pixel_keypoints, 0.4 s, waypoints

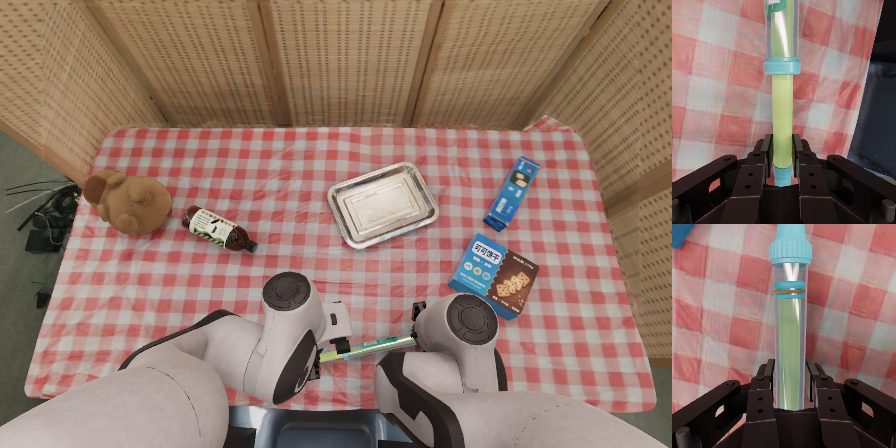R 184 249 802, 0 37 93, 19 91 -36, 25. L -49 287 787, 7 59 81, 18 79 -59, 17. Camera 884, 0 -36 -93

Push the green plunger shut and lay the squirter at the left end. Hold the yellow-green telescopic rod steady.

R597660500582661495585674506 L490663502495700507493685495
